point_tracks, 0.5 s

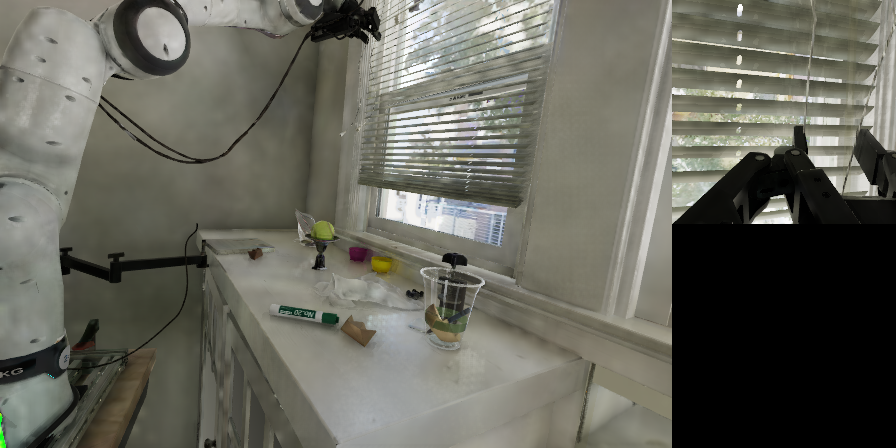R 106 -550 969, 65 19 74, -72 -16 68, 41. Camera 236, 9 -99 -13
0: (346.5, 10.6, 0.881)
1: (380.3, 35.4, 0.948)
2: (363.9, 40.1, 0.990)

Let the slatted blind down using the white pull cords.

0: (346.3, 12.0, 0.882)
1: (383.5, 35.7, 0.942)
2: (360.1, 42.4, 0.999)
